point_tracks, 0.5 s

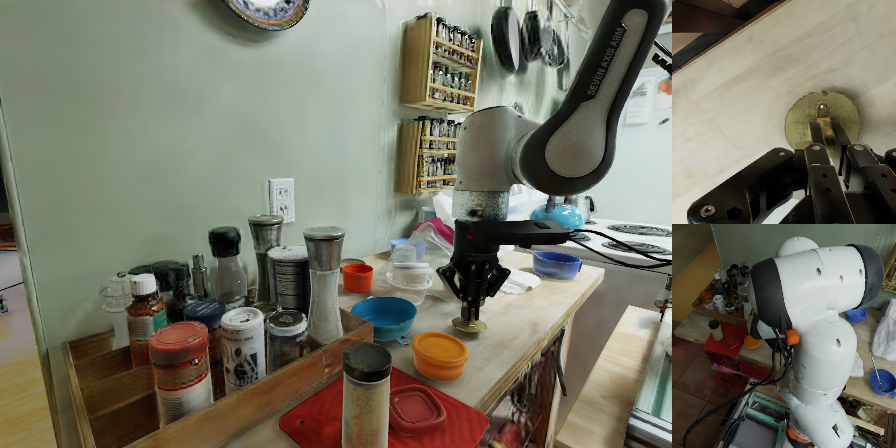R 240 158 580, -2 99 16, -98 1 -18, 11. Camera 303, 1 -98 -19
0: (476.1, 247.0, 0.561)
1: (477.9, 312.0, 0.582)
2: (462.3, 313.0, 0.577)

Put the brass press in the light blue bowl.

0: (474.5, 228.0, 0.544)
1: (473.3, 294.8, 0.568)
2: (462.9, 295.6, 0.564)
